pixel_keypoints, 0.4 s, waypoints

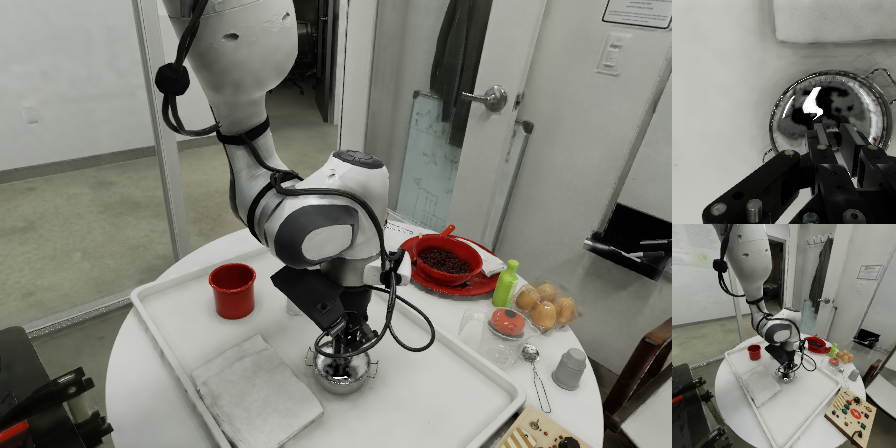R 11 211 712, -5 87 49, -62 -41 67, 16. Camera 606, 5 -87 -50

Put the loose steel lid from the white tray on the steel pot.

R511605506511694515503684500
